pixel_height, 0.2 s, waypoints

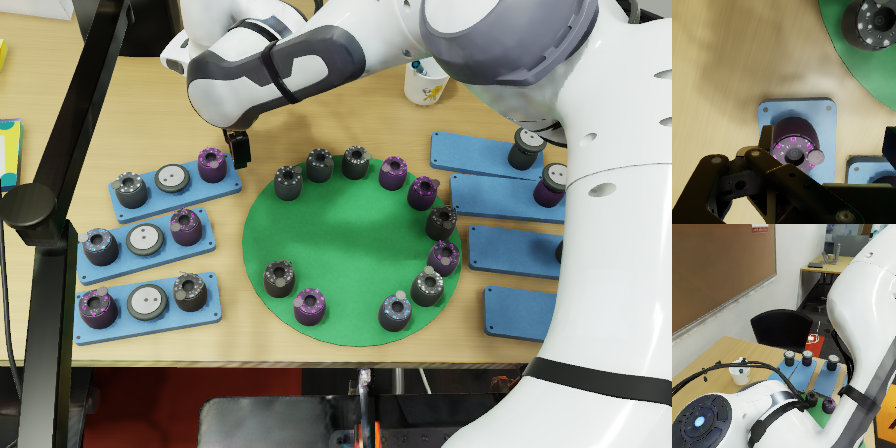R -106 775 638, 2 100 3, 34 3 -94, 81. Camera 877, 7 84 54, 100 -9 0

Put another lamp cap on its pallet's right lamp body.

R192155088496499501501
